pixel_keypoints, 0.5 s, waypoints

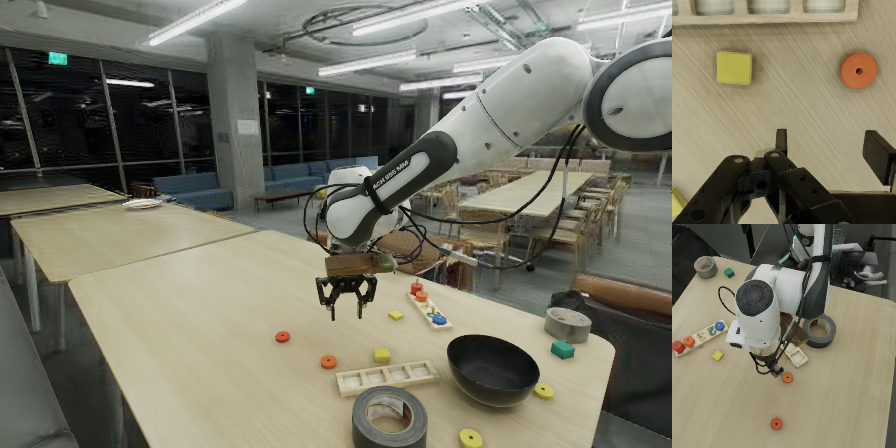R 24 215 768, 0 97 26, -99 4 -14, 56. Camera 508, -1 -96 -26

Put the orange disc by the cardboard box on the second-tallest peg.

R494607460512676462478681464
